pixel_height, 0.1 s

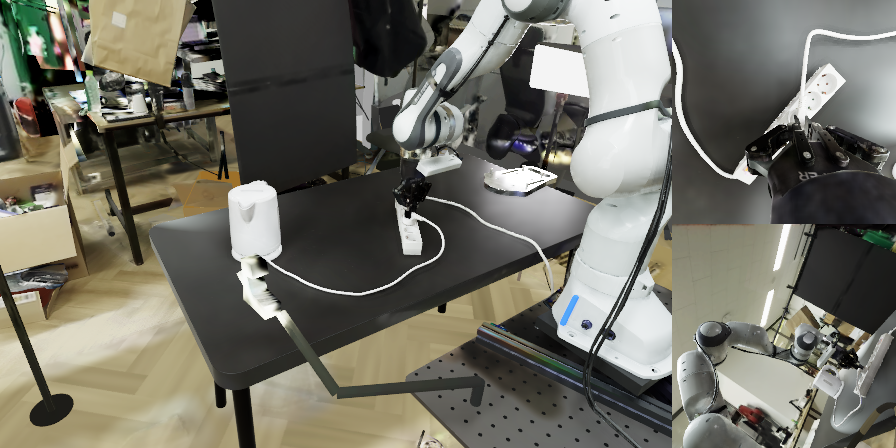R 214 609 1179, -1 100 -8, -80 -5 -60, 14. Camera 680, 0 48 88, 100 0 0

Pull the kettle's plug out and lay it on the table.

R413203107509500500486
